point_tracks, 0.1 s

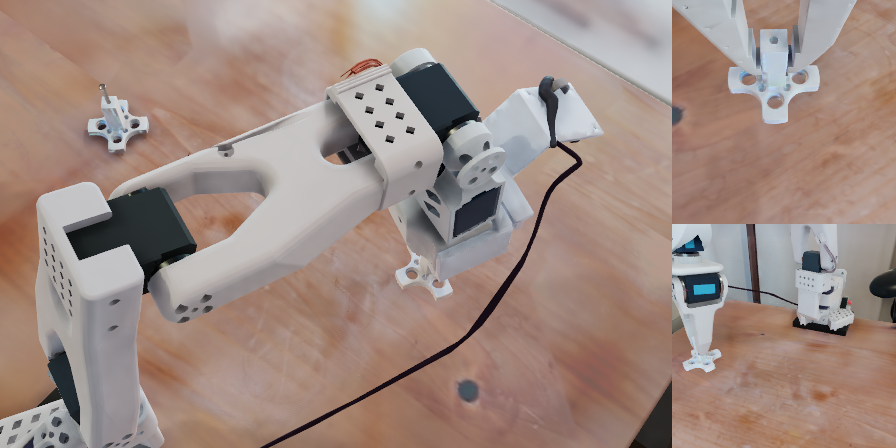R 54 10 539, 7 41 91, -41 -82 40, 10. Camera 553, 0 -45 -89
0: (431.8, 140.9, 0.430)
1: (437.4, 261.1, 0.533)
2: (415.4, 220.3, 0.545)

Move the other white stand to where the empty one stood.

0: (451.5, 173.4, 0.440)
1: (451.9, 278.1, 0.545)
2: (436.9, 250.8, 0.553)
